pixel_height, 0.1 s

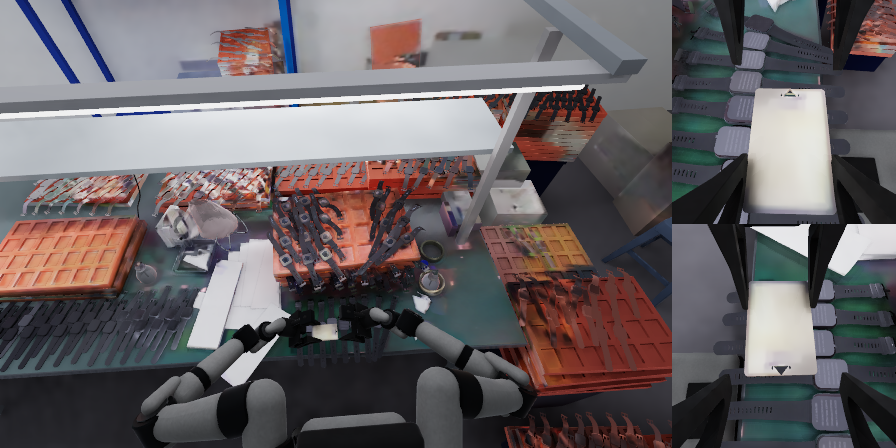R 8 1060 415, -77 64 -2, -6 -4 100, 69. L -73 1077 407, 82 57 7, 9 1 -100, 53. Camera 1179, -1 78 63, 100 1 0

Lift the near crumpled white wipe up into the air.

R346329116499500501501 L312332102499500500496
